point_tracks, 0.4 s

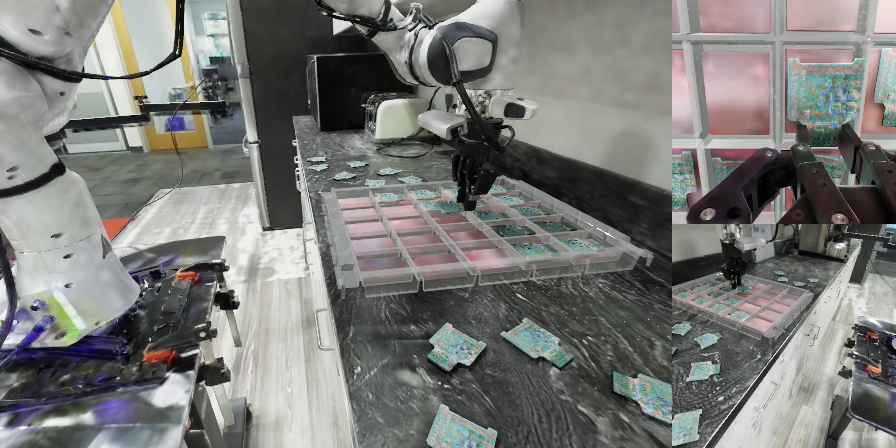R 266 -44 667, 1 90 44, -12 -44 89, 29. Camera 324, -3 -89 -45
0: (476.5, 143.4, 0.614)
1: (471.9, 207.0, 0.645)
2: (460.5, 198.0, 0.688)

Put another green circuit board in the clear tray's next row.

0: (477.4, 144.2, 0.614)
1: (469.1, 204.9, 0.658)
2: (464.3, 201.2, 0.676)
